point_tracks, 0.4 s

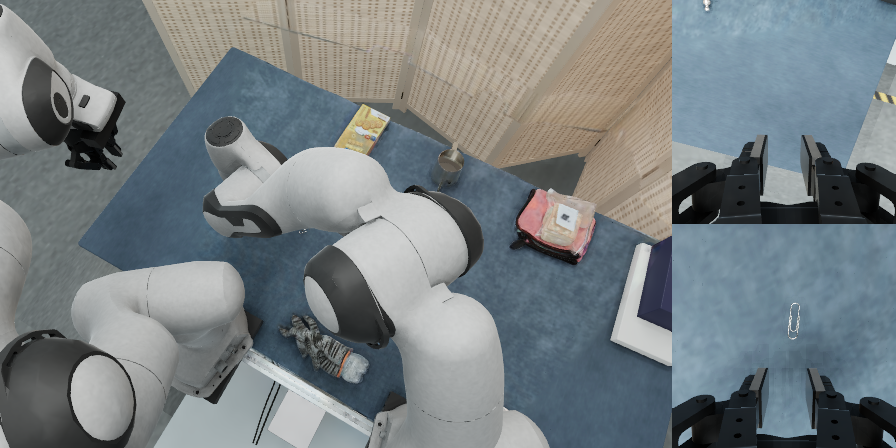R -197 -48 1056, 1 36 93, -73 64 -24, 25. L -429 -129 804, -1 35 94, -22 91 -34, 22. Camera 1021, 0 -35 -94
0: (247.5, 183.3, 0.944)
1: (264.2, 199.2, 1.062)
2: (250.2, 210.5, 1.051)
10: (73.6, 119.6, 0.691)
11: (105.5, 165.7, 0.797)
12: (114.4, 146.7, 0.811)

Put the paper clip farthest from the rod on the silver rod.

0: (256.6, 196.6, 0.937)
1: (272.7, 211.1, 1.054)
2: (257.9, 221.7, 1.044)
10: (73.5, 119.6, 0.691)
11: (105.3, 165.9, 0.796)
12: (114.4, 146.7, 0.811)
